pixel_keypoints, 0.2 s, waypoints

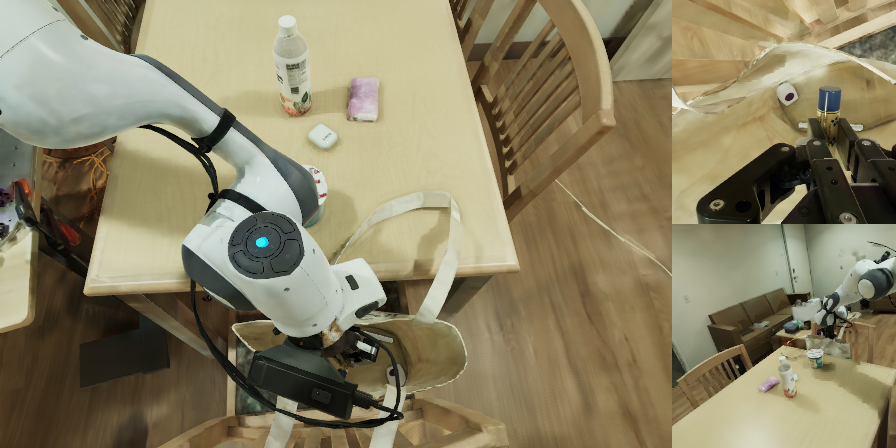R 15 207 669, 23 55 80, -91 -16 37, 15. Camera 707, 0 -45 -89

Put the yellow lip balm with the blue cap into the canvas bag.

R499673534524715532512709524
